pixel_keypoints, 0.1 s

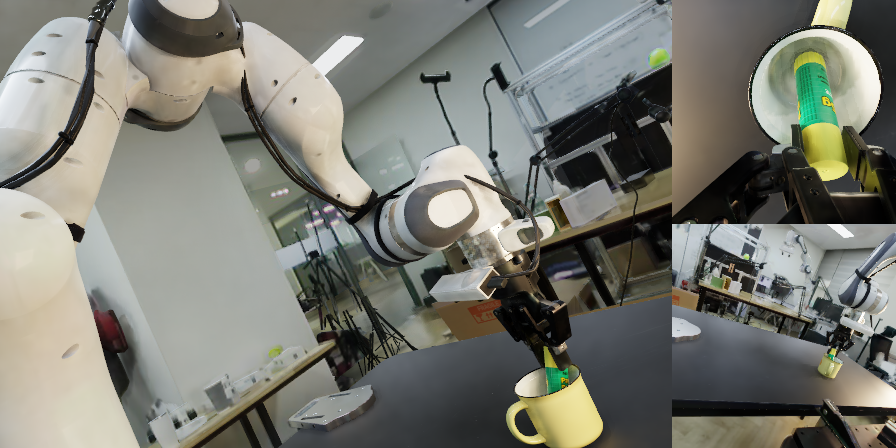R 320 199 676, 46 89 -5, -26 19 95, 30. Camera 378, -43 -90 6

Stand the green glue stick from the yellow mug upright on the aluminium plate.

R666560502709669523700668481
